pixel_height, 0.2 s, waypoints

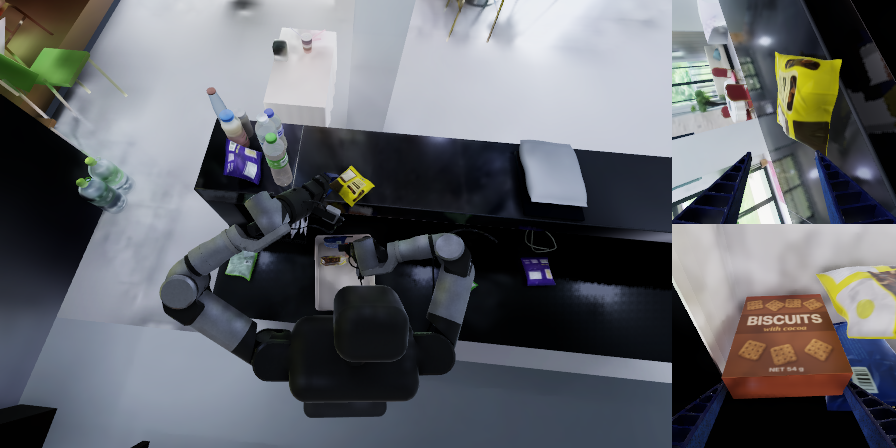R 107 1153 346, -1 94 35, -100 0 -2, 102. L 3 793 446, 62 50 60, -36 86 -35, 61. Camera 1281, 1 93 36, 100 -1 0

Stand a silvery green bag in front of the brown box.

R357245155502499500501 L334184489500500500501
